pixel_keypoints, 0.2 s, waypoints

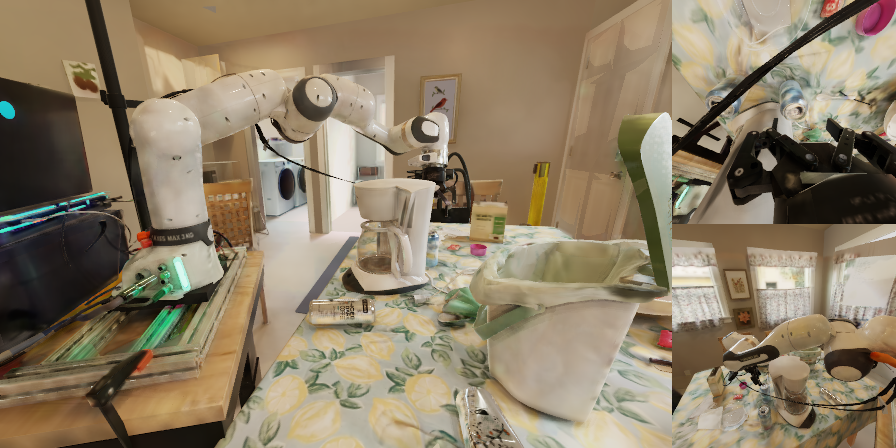R 327 -25 919, -6 100 -4, 91 4 -41, 85. Camera 407, -4 -96 -27

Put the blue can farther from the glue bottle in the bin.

R596440505576490511611494505
